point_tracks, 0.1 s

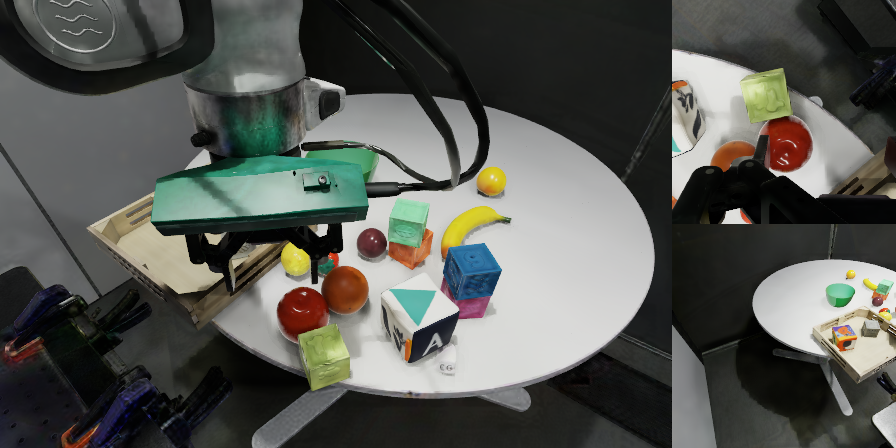R -68 62 411, -1 79 61, -99 7 -11, 84. Camera 487, -3 -76 -65
0: (260.8, 187.3, 0.338)
1: (320.9, 277.7, 0.417)
2: (223.8, 285.8, 0.406)

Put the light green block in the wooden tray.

0: (285.3, 221.2, 0.358)
1: (339.1, 295.4, 0.443)
2: (248.7, 312.6, 0.424)
